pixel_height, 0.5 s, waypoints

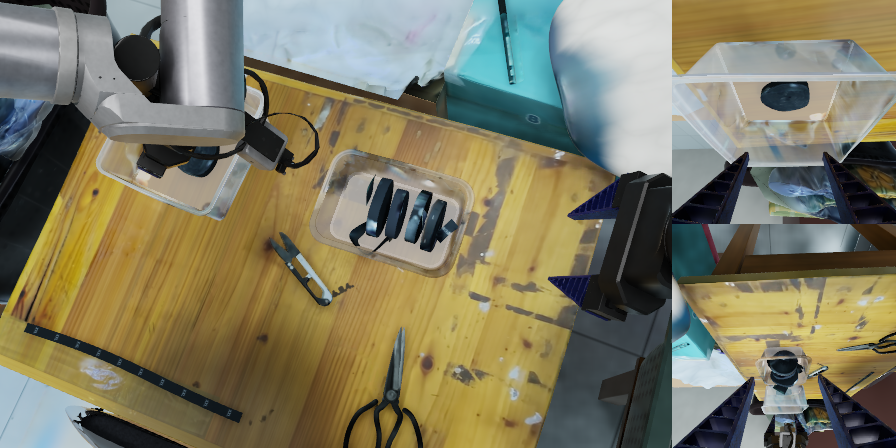R 97 734 163, -47 86 17, -35 0 -94, 65. L -326 760 332, -41 89 19, -43 0 -90, 75. Camera 857, -17 95 26, 98 18 0

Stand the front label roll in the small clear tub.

R569248123 L202151019500500500499
